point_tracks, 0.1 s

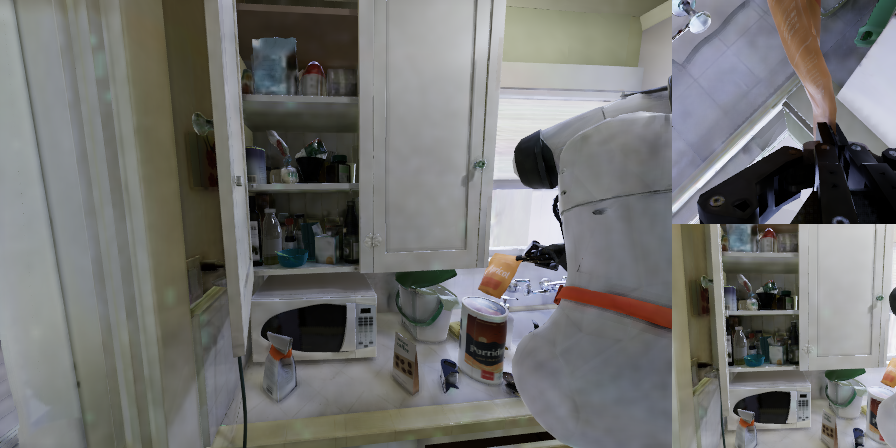R 689 129 787, -34 28 89, -72 -69 -6, 0. Camera 593, -1 -99 -11
0: (562.5, 253.3, 0.680)
1: (522.3, 260.3, 0.787)
2: (518.7, 256.6, 0.786)

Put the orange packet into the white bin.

0: (548.5, 257.8, 0.724)
1: (509.5, 261.4, 0.831)
2: (506.8, 257.7, 0.828)
